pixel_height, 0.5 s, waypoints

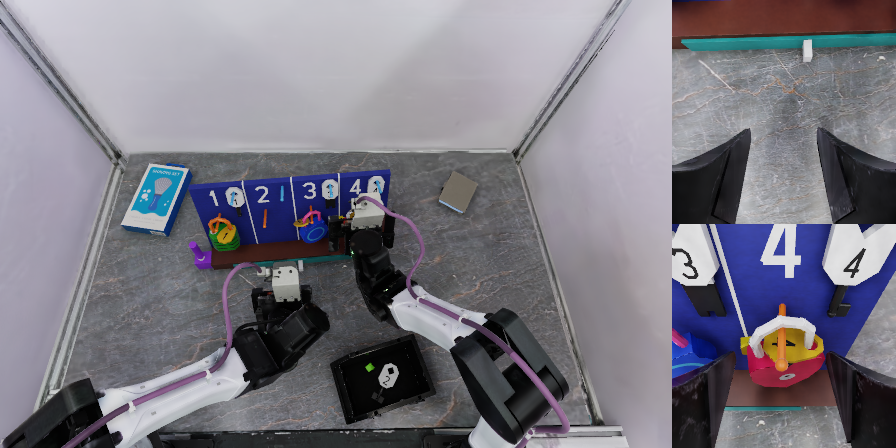R 55 761 404, -11 28 95, 99 0 11, 86. L -95 797 230, -8 57 82, 100 1 9, 60. Camera 877, 1 88 47, 100 -1 0

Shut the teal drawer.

R361239129499500499500 L286303080
